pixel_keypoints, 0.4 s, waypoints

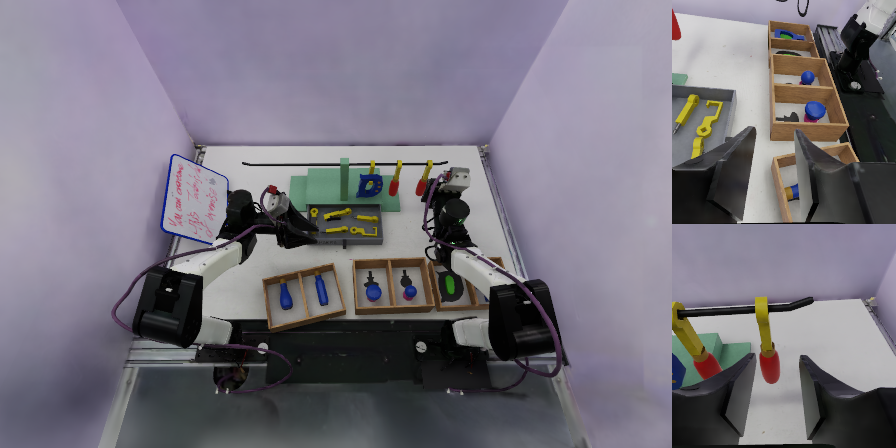R 292 -121 922, 8 -86 51, 100 8 -2, 38. L -60 27 850, 100 5 0, -4 77 -63, 34. Camera 950, -1 -52 -86

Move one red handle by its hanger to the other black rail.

R599488523585439526601439527 L430501496475512502476486494
